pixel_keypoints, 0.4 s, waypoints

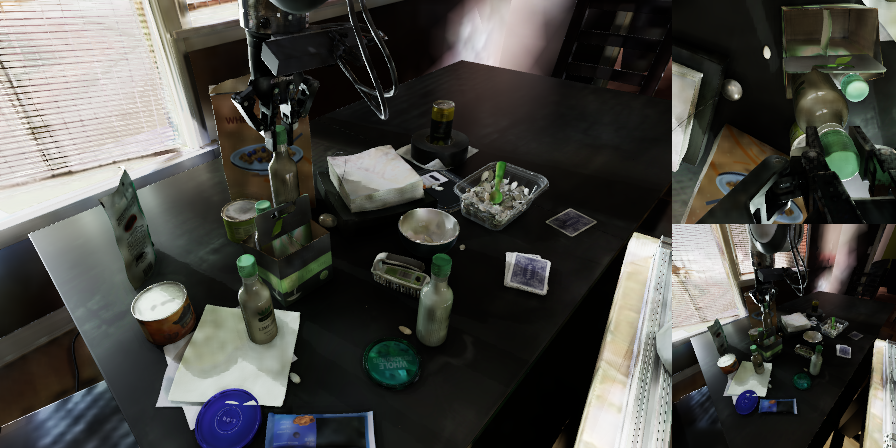R -89 -133 635, -6 74 67, -77 39 -50, 27. Camera 540, -5 -80 -60

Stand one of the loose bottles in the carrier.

R446328574454424554443430576
